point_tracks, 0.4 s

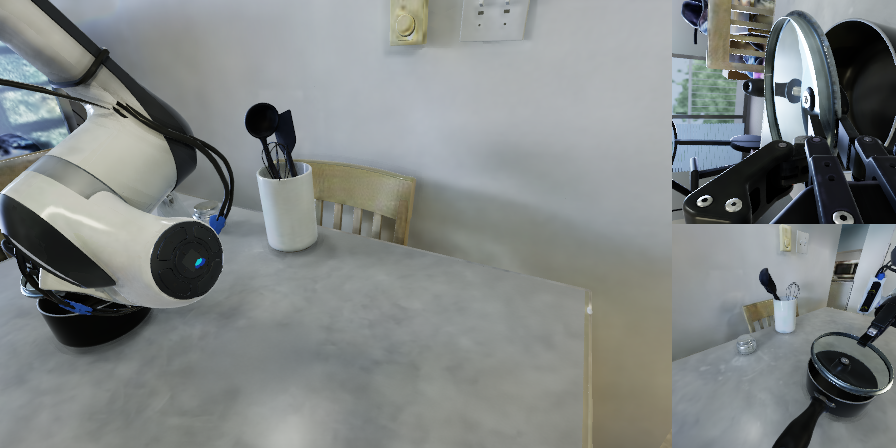R -364 72 566, -69 12 71, 46 83 31, 15. Camera 443, -6 -88 -46
0: (121.3, 268.1, 0.480)
1: (92.3, 261.2, 0.560)
2: (107.4, 279.4, 0.571)

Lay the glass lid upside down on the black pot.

0: (119.9, 268.1, 0.479)
1: (96.4, 266.0, 0.563)
2: (102.8, 277.5, 0.567)
